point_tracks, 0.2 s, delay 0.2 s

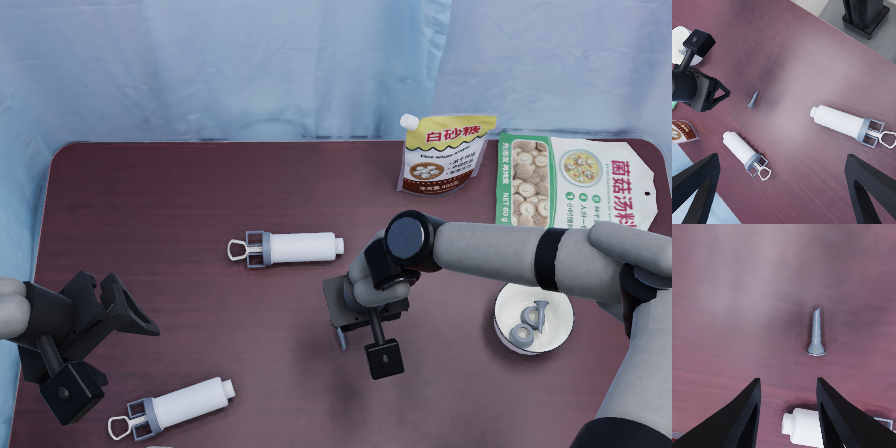R 39 125 1093, 0 38 92, -97 23 -9, 35. L -223 135 823, 55 41 72, -72 68 16, 78. Camera 1166, 0 -39 -92
0: (366.7, 287.2, 0.982)
1: (382.7, 308.7, 1.096)
2: (344.5, 318.4, 1.091)
10: (28.6, 314.8, 0.736)
11: (92.8, 382.5, 0.831)
12: (155.8, 322.0, 0.815)

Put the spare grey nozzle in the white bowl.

0: (340.5, 299.9, 1.014)
1: (360.4, 319.5, 1.127)
2: (321.3, 330.5, 1.122)
10: (28.7, 314.8, 0.737)
11: (92.9, 382.7, 0.831)
12: (155.9, 322.0, 0.815)
